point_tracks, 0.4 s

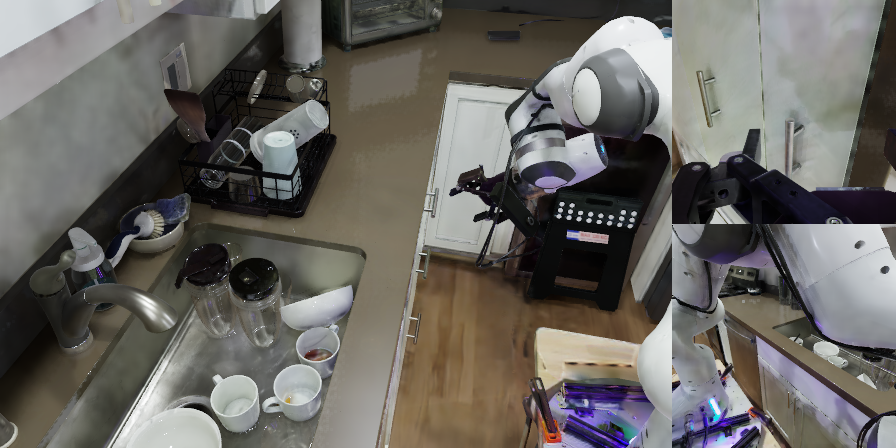R 302 -42 1296, -61 30 73, -69 -65 -31, 88. Camera 764, 0 -77 -64
0: (504.6, 189.2, 1.208)
1: (476.1, 221.1, 1.313)
2: (448.3, 191.3, 1.279)

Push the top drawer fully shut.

0: (504.6, 189.4, 1.211)
1: (476.3, 221.3, 1.316)
2: (448.5, 191.6, 1.282)
